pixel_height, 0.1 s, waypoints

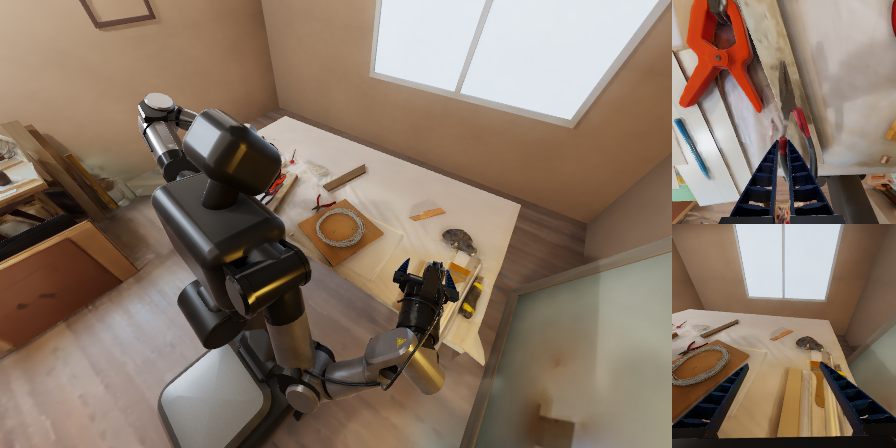R 259 606 361, 38 24 89, 92 -3 -38, 101. L -317 759 844, 8 99 11, 81 0 -59, 11. Camera 825, 0 76 66, 100 0 0

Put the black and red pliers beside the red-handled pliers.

L280192066500509500489
